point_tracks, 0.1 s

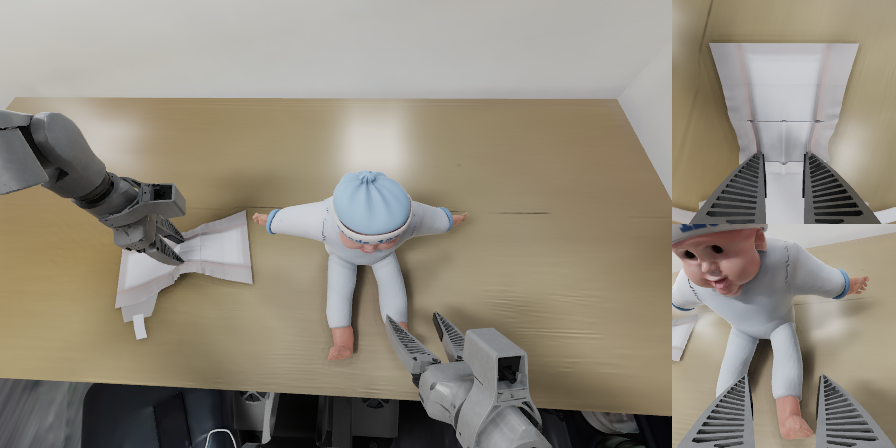R 133 167 511, -20 -28 94, 98 0 20, 78. L -352 59 673, 6 47 88, 23 85 -48, 44. Camera 653, -4 -49 -87
0: (454.5, 375.4, 0.399)
1: (387.1, 324.4, 0.501)
2: (440.7, 320.5, 0.521)
10: (145.0, 225.3, 0.568)
11: (177.9, 263.7, 0.658)
12: (178.5, 238.0, 0.689)

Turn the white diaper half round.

0: (454.2, 375.4, 0.399)
1: (386.5, 324.5, 0.501)
2: (440.9, 320.5, 0.522)
10: (145.9, 223.7, 0.577)
11: (181.4, 259.8, 0.669)
12: (173.2, 239.5, 0.695)
